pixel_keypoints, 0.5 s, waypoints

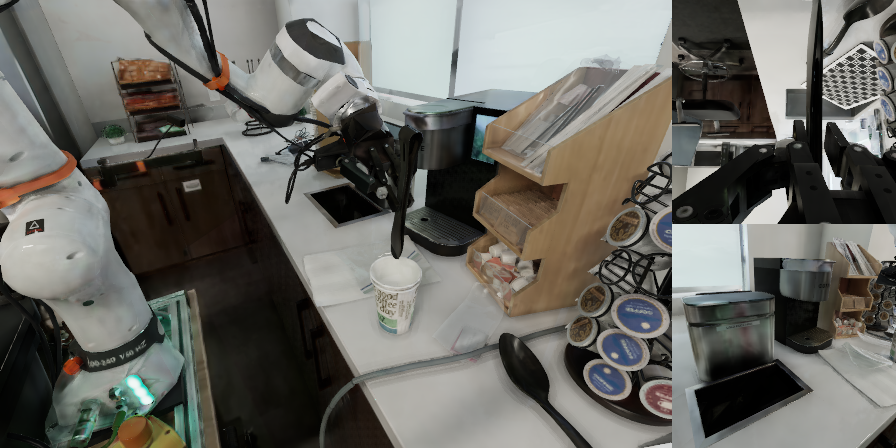R 95 -35 487, 34 85 -41, 93 -25 26, 20. Camera 480, -8 -87 -49

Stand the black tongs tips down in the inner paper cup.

R533385517557476523568472513
